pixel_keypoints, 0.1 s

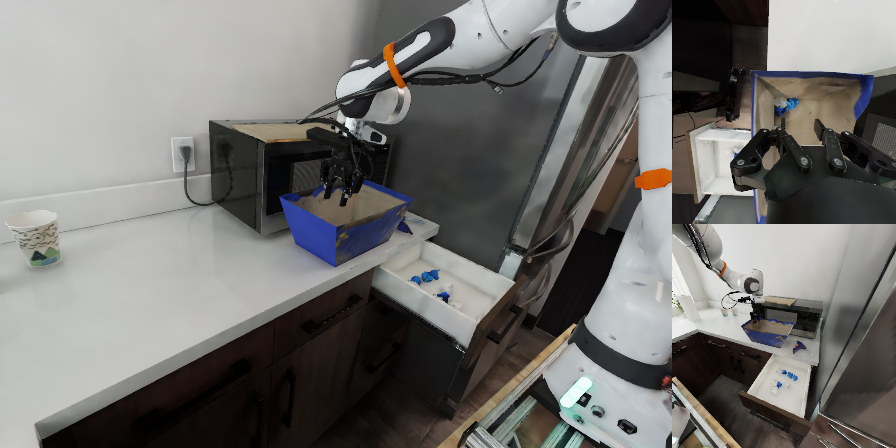R -1 -67 888, -21 92 33, -74 -37 56, 54. Camera 496, 13 -90 -43

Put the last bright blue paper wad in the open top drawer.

R508399506509470507489457507
